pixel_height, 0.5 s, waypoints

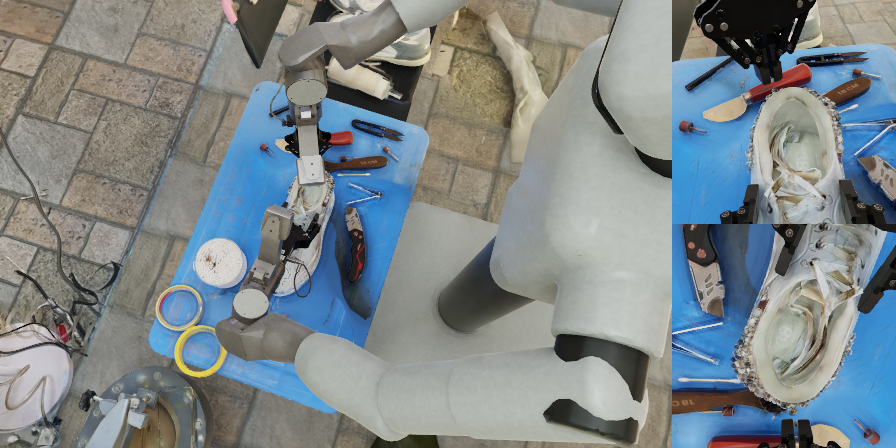R -54 1100 462, 0 99 -15, -100 -1 -6, 3. L -74 1126 352, 32 46 83, 93 0 -36, 59. Camera 1221, 0 96 28, 100 0 0

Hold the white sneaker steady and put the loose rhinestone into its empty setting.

R311161111500499500497 L300214095500500500495
